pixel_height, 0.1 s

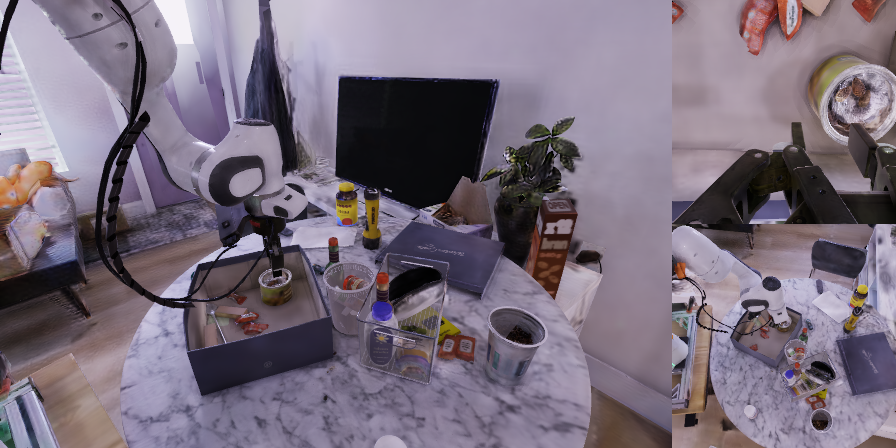R -164 437 653, -3 99 11, -34 -12 93, 39. Camera 571, -2 45 89, 100 4 0

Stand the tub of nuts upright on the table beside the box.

R275269123498502501501
